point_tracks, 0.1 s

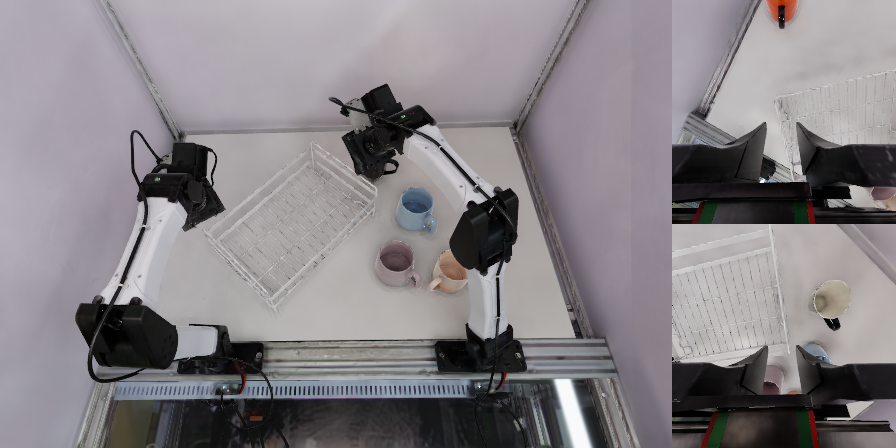R 73 -149 944, -35 4 94, 78 -54 32, 45. L -313 -18 881, -31 4 95, 82 -49 29, 46. Camera 953, -4 -51 -86
0: (388.0, 154.5, 0.832)
1: (355.1, 171.1, 0.934)
2: (374.9, 158.5, 0.954)
10: (200.9, 213.1, 0.767)
11: (215.4, 209.5, 0.890)
12: (189.4, 223.3, 0.871)

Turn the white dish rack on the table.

0: (384.5, 162.0, 0.816)
1: (353.8, 174.1, 0.923)
2: (378.0, 167.2, 0.940)
10: (197.6, 206.3, 0.770)
11: (220.4, 206.5, 0.894)
12: (192.3, 214.4, 0.882)
